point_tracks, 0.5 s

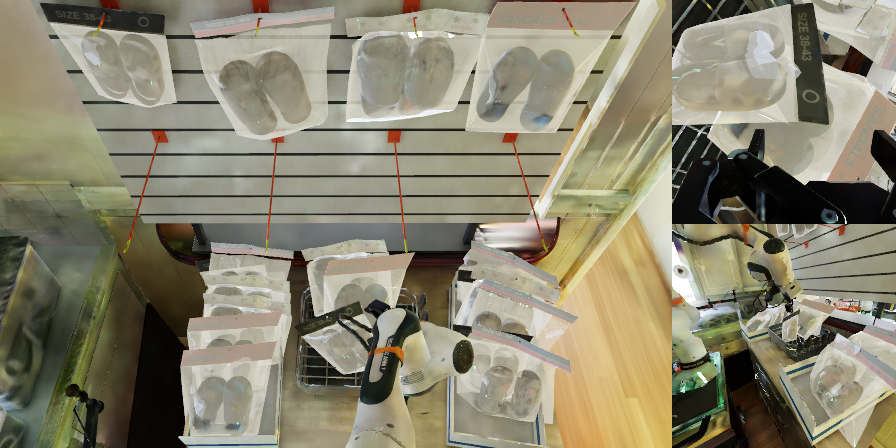R 100 257 1314, -47 -2 88, -44 -86 -26, 84. Camera 1504, 0 -59 -80
0: (401.0, 332.2, 1.208)
1: (382.4, 338.4, 1.327)
2: (365.6, 306.3, 1.301)

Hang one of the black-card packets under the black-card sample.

0: (401.2, 329.7, 1.213)
1: (384.1, 335.2, 1.334)
2: (366.2, 303.9, 1.306)
